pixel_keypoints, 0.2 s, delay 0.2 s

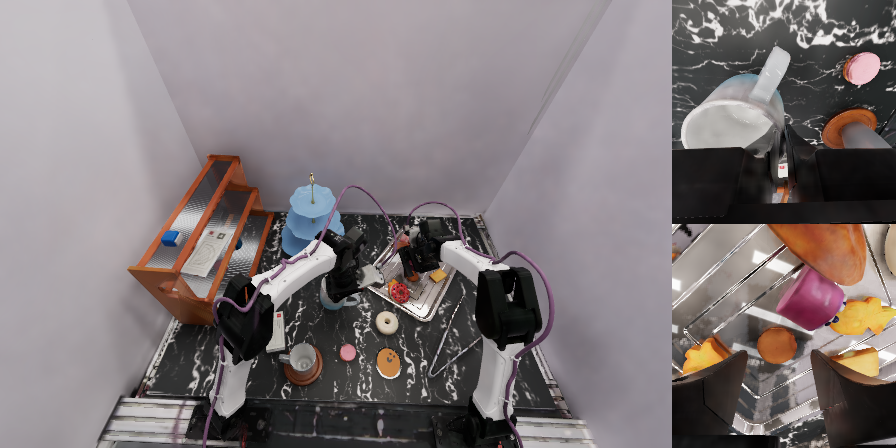R 279 168 955, -15 31 94, 95 -22 22, 64. L 5 222 798, 22 69 68, 10 68 -72, 6. Camera 847, 2 -68 -74

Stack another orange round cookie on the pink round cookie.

R591569522565583518586574518 L531633345539657386536648377
